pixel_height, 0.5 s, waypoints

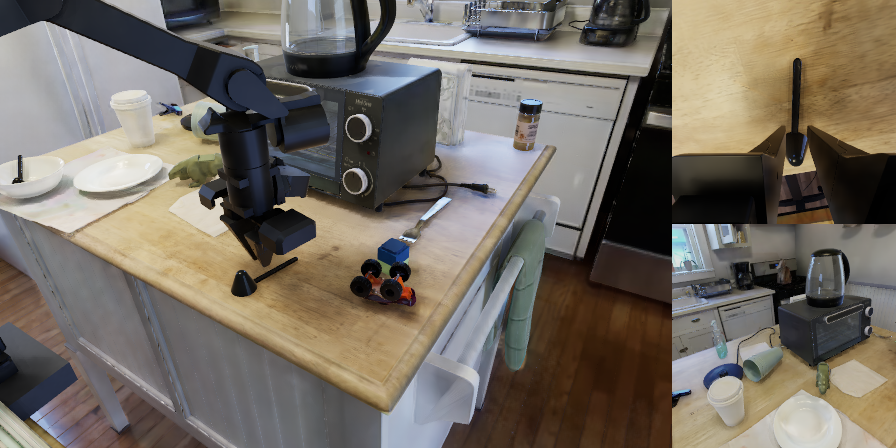R -119 367 505, -1 100 0, 69 0 -72, 19. Camera 405, -2 53 85, 100 4 0

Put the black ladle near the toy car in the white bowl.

R263271012500500500501
